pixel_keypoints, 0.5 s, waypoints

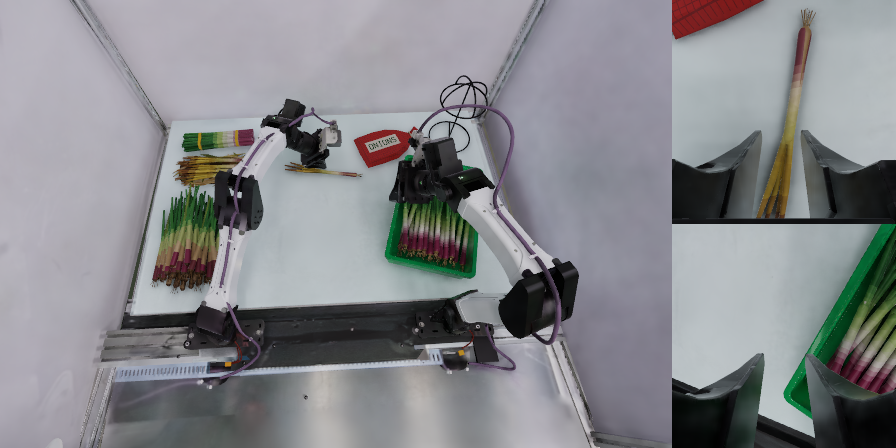R 164 -74 902, -39 -13 91, 92 -3 39, 34. L -38 -203 1106, 72 20 66, 4 94 -33, 33. Camera 963, -1 -45 -89

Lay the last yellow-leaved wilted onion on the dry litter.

R591462500553458500571458500 L459389506488421504488395508
